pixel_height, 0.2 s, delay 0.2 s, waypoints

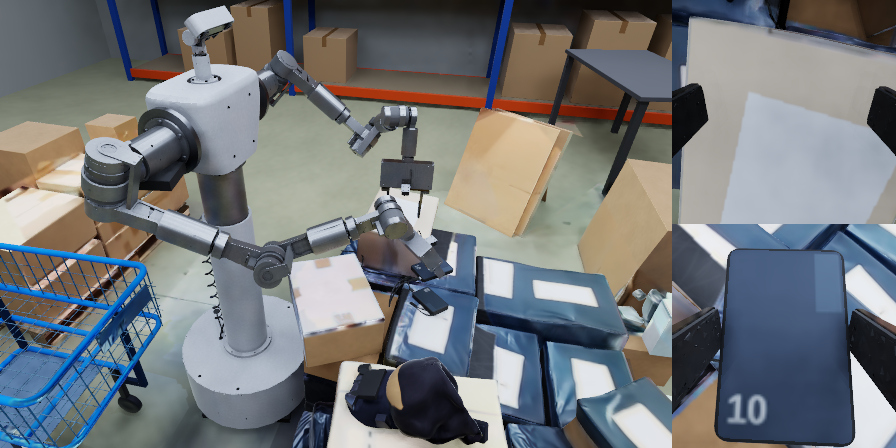R 288 847 1017, 52 82 24, 43 -1 -90, 73. L 223 792 1226, -2 98 -20, -99 0 13, 94. Camera 1167, 0 56 83, 100 0 0

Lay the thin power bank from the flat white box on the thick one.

R433288228500491500482 L403213375500499500500
